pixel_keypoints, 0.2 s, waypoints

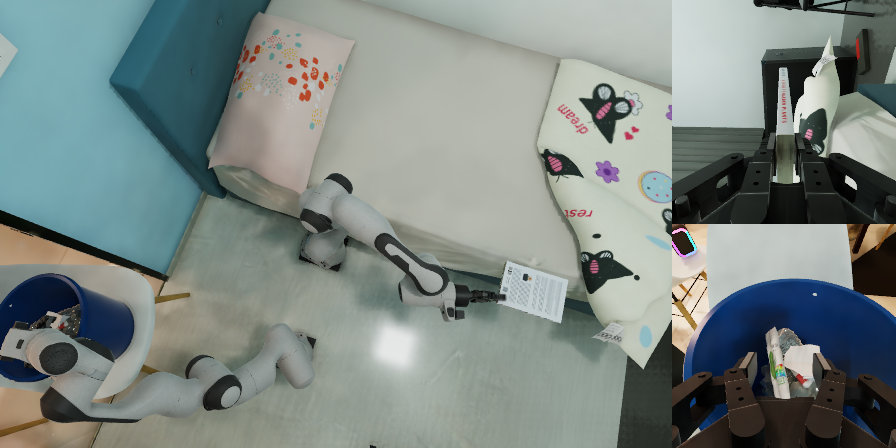R -836 315 1130, -69 6 72, 21 -94 28, 51. L 543 246 1351, 100 5 -1, -1 28 96, 14. Camera 1742, 0 -28 -96

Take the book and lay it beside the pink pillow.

R210678500198686501207651499 L627607499662610494664610503
